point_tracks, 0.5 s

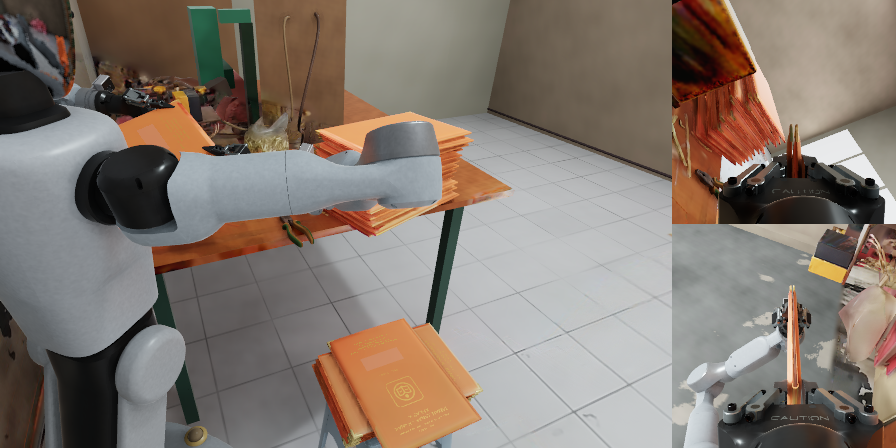R -301 -170 978, -92 -30 25, 3 59 81, 16. L -420 -293 1072, 99 11 -11, -2 -59 -81, 16. Camera 590, 1 -85 -52
0: (252.0, 164.8, 0.948)
1: (205.1, 145.5, 0.964)
2: (209.4, 156.7, 0.993)
10: (128.1, 105.8, 1.085)
11: (169.4, 103.8, 1.057)
12: (174.2, 115.1, 1.086)

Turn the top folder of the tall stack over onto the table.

0: (249.1, 164.4, 0.953)
1: (202.9, 148.6, 0.974)
2: (205.2, 155.0, 0.990)
10: (126.8, 107.7, 1.094)
11: (169.1, 107.9, 1.074)
12: (171.7, 114.3, 1.090)
